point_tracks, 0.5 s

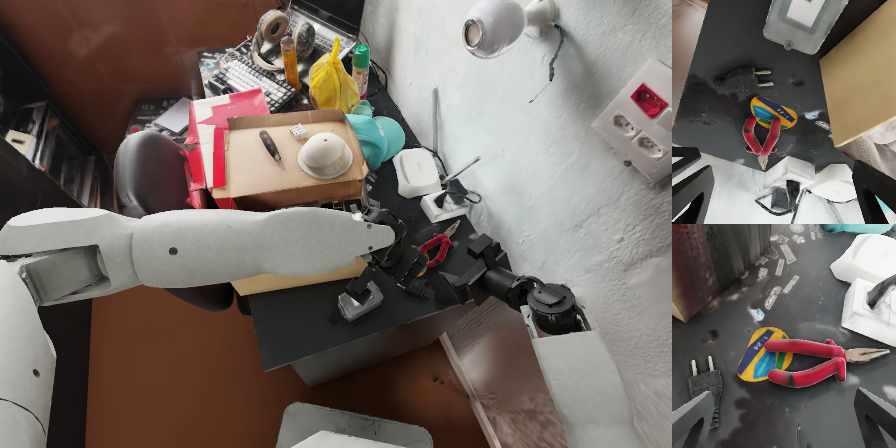R 268 85 728, -44 -27 85, 78 -59 21, 88. L 114 74 683, 26 27 93, -77 -52 37, 86. Base. Head 10 59. Camera 790, 0 -51 -86
0: (506.2, 286.5, 0.626)
1: (440.6, 278.2, 0.717)
2: (475.0, 247.7, 0.740)
10: (384.4, 247.8, 0.571)
11: (370.5, 245.8, 0.702)
12: (413.6, 274.8, 0.663)
base: (0.000, 0.000, 0.000)
head: (0.177, 1.032)

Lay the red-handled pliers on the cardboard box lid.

0: (525.5, 301.7, 0.629)
1: (460.0, 282.2, 0.725)
2: (500.6, 260.7, 0.744)
10: (412.7, 238.5, 0.616)
11: (393.8, 238.6, 0.747)
12: (435.3, 266.4, 0.708)
